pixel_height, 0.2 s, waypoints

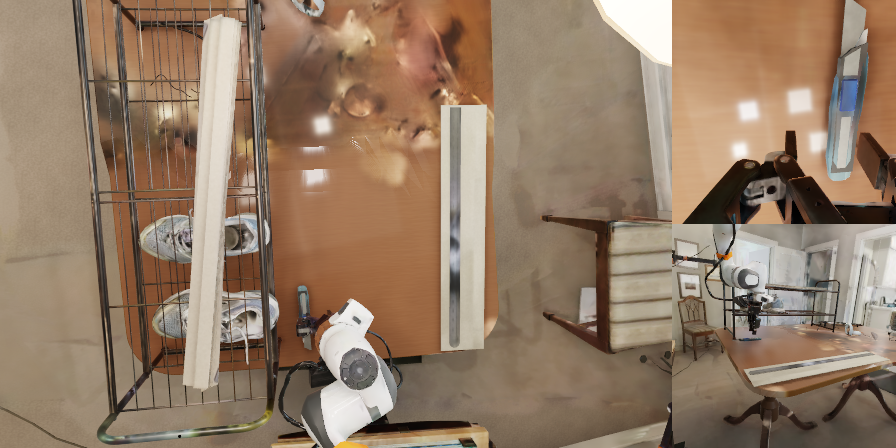R 57 1059 -324, -15 99 -2, -99 -15 -6, 50. Camera 1122, 9 99 -9, 100 -9 0

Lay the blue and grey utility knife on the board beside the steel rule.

R313317066501501503501
